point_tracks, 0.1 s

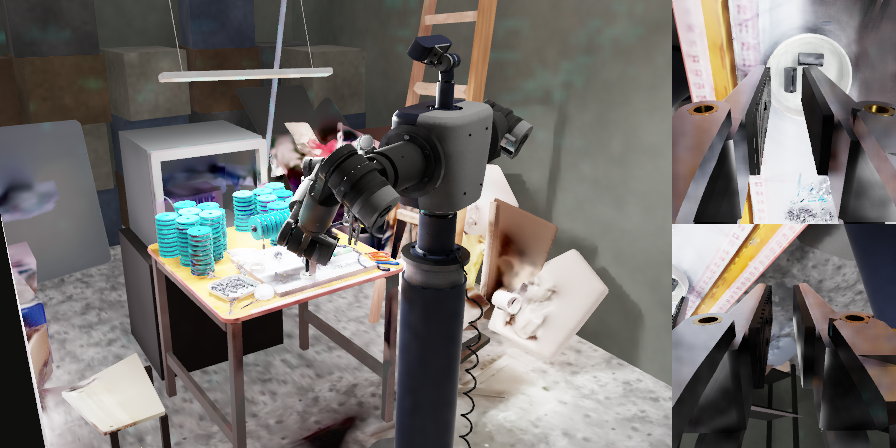R 55 54 2038, -14 97 -20, 97 9 -24, 12. L -82 142 2019, 0 94 34, -56 -28 78, 17. Camera 860, 0 -94 -34
0: (357.8, 205.0, 2.063)
1: (348.2, 240.5, 2.042)
2: (357.8, 241.4, 2.034)
10: (309.8, 233.2, 1.979)
11: (307.3, 266.5, 2.034)
12: (313.4, 270.4, 2.005)

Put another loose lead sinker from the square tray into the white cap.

0: (357.8, 205.0, 2.063)
1: (348.0, 240.4, 2.042)
2: (358.0, 241.4, 2.034)
10: (306.2, 228.8, 1.968)
11: (303.7, 262.3, 2.024)
12: (310.1, 266.3, 1.994)
